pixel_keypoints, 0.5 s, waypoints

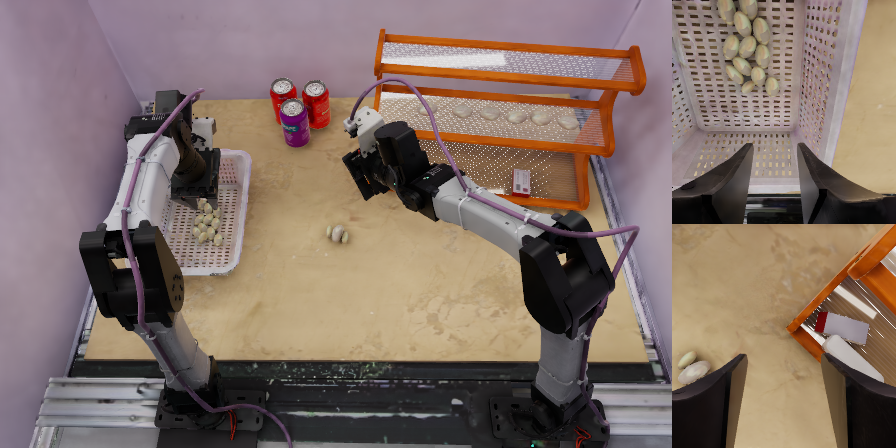R 71 -110 1003, -38 -34 86, 80 -58 12, 59. L -261 -44 979, 5 25 97, 100 -2 -4, 36. Camera 963, -4 -51 -86

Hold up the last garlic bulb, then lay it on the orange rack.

R527476555491524535507477563 L349436499384467499354467499
